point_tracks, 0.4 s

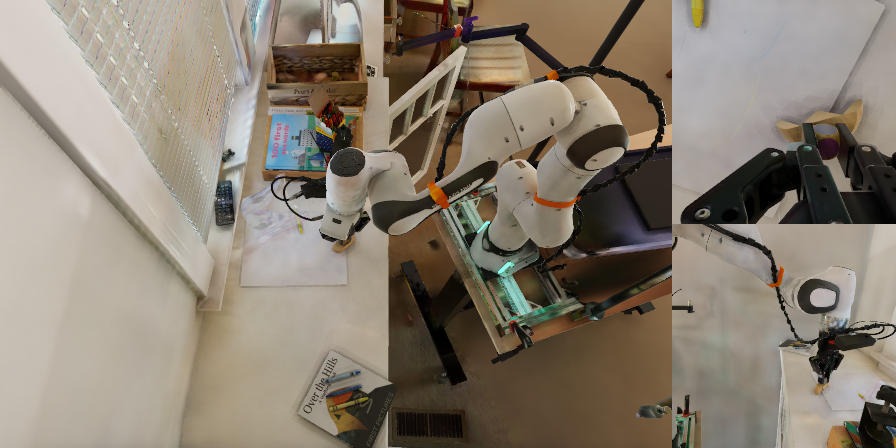R 22 38 1147, 0 46 89, 92 -35 18, 20. Camera 1080, 0 -46 -89
0: (345.1, 216.9, 1.041)
1: (337.4, 240.8, 1.144)
2: (350.9, 235.4, 1.151)

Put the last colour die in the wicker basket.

0: (351.2, 195.7, 1.017)
1: (346.2, 220.4, 1.122)
2: (353.2, 217.8, 1.126)
